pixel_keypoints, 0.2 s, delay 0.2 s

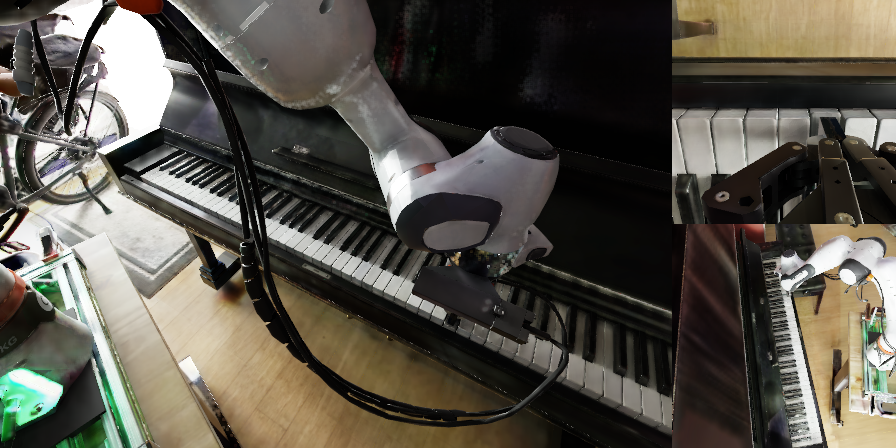R 206 162 579, 3 72 69, -85 -35 40, 1. Camera 530, -4 -72 -70

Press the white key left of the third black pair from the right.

R603532503594603505586598501
